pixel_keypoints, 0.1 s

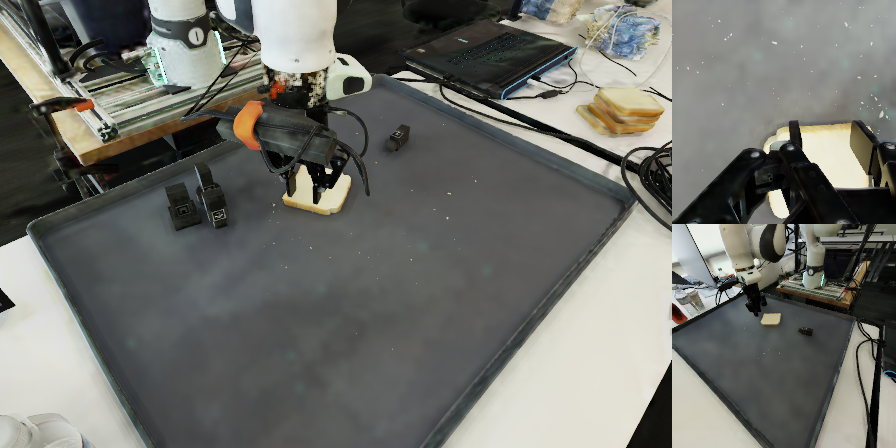R -50 -49 633, -3 70 72, -93 -28 24, 41. Camera 466, 3 -70 -72

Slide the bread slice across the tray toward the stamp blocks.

R478325561494429555463417551
